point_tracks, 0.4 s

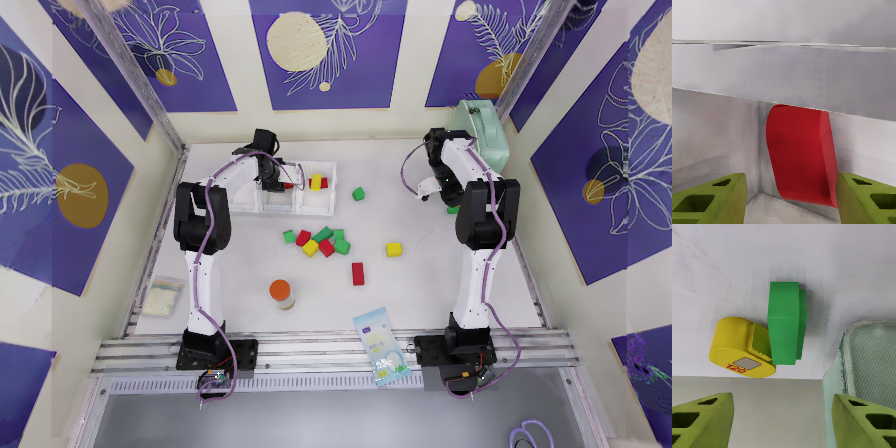R 370 -87 932, 51 44 74, -3 -85 52, 45. L -184 -150 1026, 18 7 98, -2 100 -7, 40. Camera 853, -1 -51 -86
0: (446.5, 174.1, 0.843)
1: (458.4, 204.5, 0.915)
2: (453.4, 187.6, 0.949)
10: (267.5, 171.4, 0.908)
11: (281.4, 188.7, 1.024)
12: (281.9, 171.2, 1.028)

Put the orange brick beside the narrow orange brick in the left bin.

0: (446.4, 174.0, 0.843)
1: (458.3, 204.2, 0.916)
2: (453.3, 187.4, 0.949)
10: (264.5, 159.3, 0.863)
11: (279.5, 178.7, 0.978)
12: (280.0, 160.8, 0.982)
